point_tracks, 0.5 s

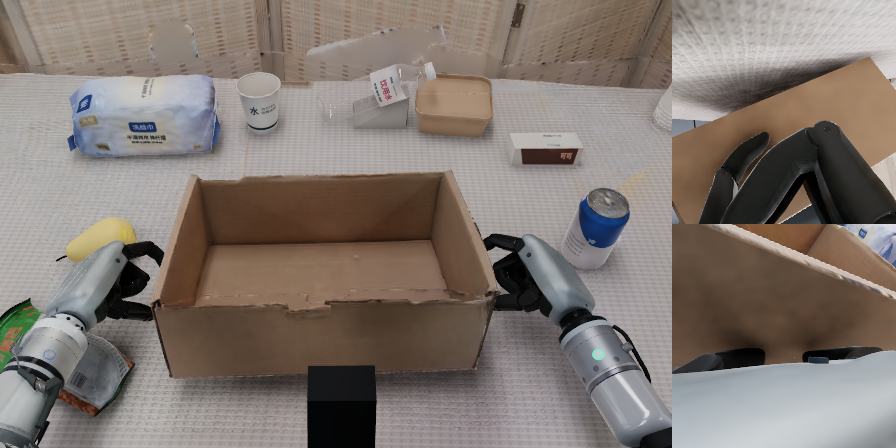R 170 69 753, -91 8 40, 14 -87 47, 27, tips 2 103 112, -14 124 141, -18 80 87, -32 84 75, -49 86 65. L -206 79 748, 89 3 45, -21 -86 47, 27, tips 17 95 117, 41 119 142, 31 82 79, 47 86 69, 60 82 58. Camera 689, 0 -65 -76
0: (573.3, 275.0, 0.705)
1: (470.7, 296.0, 0.742)
2: (471.7, 262.2, 0.764)
3: (0.002, 0.103, 0.112)
4: (-0.014, 0.124, 0.141)
5: (-0.018, 0.080, 0.087)
6: (-0.032, 0.084, 0.075)
7: (-0.049, 0.086, 0.065)
10: (66.6, 289.9, 0.694)
11: (170.1, 270.8, 0.759)
12: (173.3, 304.7, 0.737)
13: (0.017, 0.095, 0.117)
14: (0.041, 0.119, 0.142)
15: (0.031, 0.082, 0.079)
16: (0.047, 0.086, 0.069)
17: (0.060, 0.082, 0.058)

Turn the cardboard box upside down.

0: (615.4, 242.4, 0.623)
1: (496.6, 251.5, 0.632)
2: (496.6, 220.4, 0.661)
3: (0.001, 0.102, 0.112)
10: (41.4, 245.2, 0.620)
11: (161.5, 222.5, 0.659)
12: (161.2, 254.0, 0.631)
